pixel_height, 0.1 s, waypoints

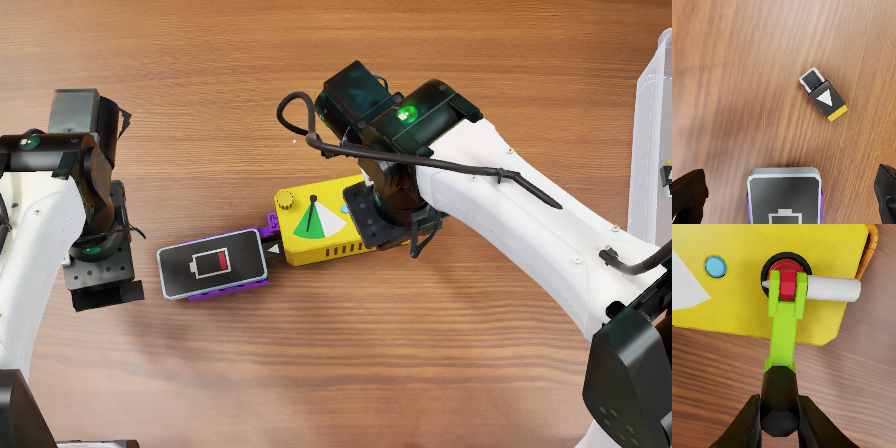R 76 781 254, 2 100 2, 93 -2 37, 17. L -239 806 219, -11 99 -4, -23 2 97, 80. Camera 906, 1 95 31, 100 -1 0

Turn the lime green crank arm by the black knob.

R351219123498503501483 L109264099499499501501
